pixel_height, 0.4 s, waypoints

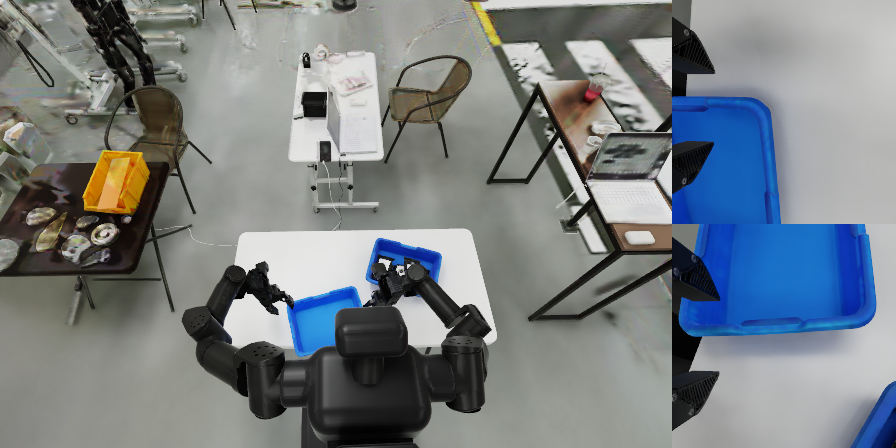R 115 1409 472, -25 96 -14, 94 28 20, 64. L -248 1411 496, 31 95 -10, 93 -27 26, 61. Camera 1540, -2 84 54, 100 2 0

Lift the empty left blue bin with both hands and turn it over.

R369317129495495499499 L285309129500500500499
